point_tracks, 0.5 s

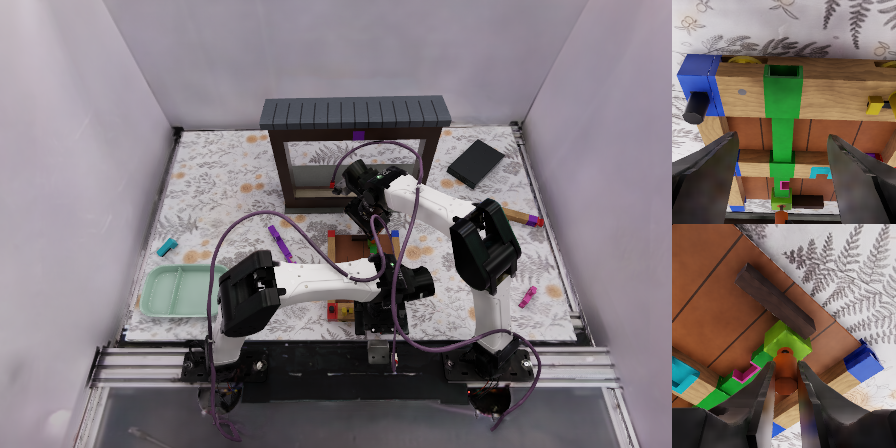R 91 25 1016, -15 33 93, 72 -62 33, 15. L 99 196 909, 4 54 84, -100 3 3, 60. Camera 949, -2 -51 -86
0: (382.3, 218.1, 0.904)
1: (365.9, 237.7, 1.010)
2: (375.1, 229.4, 1.021)
10: (380.7, 286.4, 0.809)
11: (360.9, 307.5, 0.911)
12: (394.7, 306.6, 0.908)

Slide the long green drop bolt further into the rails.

0: (381.9, 219.2, 0.908)
1: (367.8, 236.6, 1.017)
2: (373.0, 231.8, 1.023)
10: (380.8, 286.5, 0.809)
11: (360.8, 307.6, 0.910)
12: (394.7, 306.7, 0.908)
